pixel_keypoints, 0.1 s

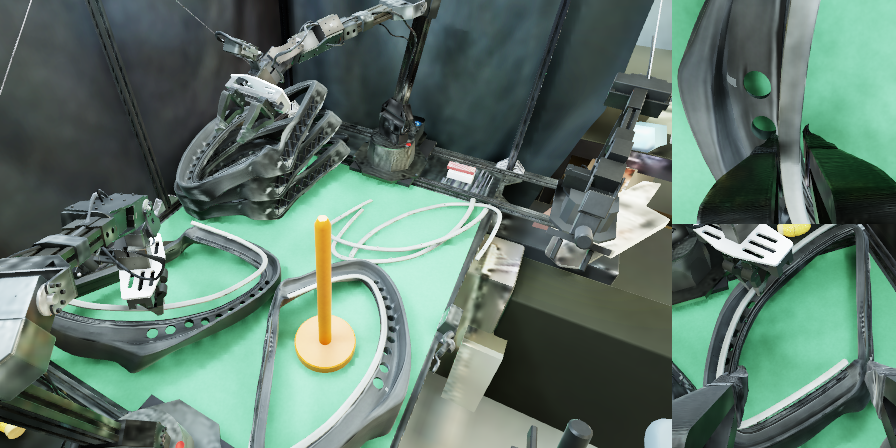R -202 -175 804, -56 79 -25, -76 -36 55, 59. L -317 148 750, -11 78 61, -23 -62 75, 11. Camera 723, 1 -73 -68

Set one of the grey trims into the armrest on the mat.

R432298500409372498382356502 L313554502325622494323634505
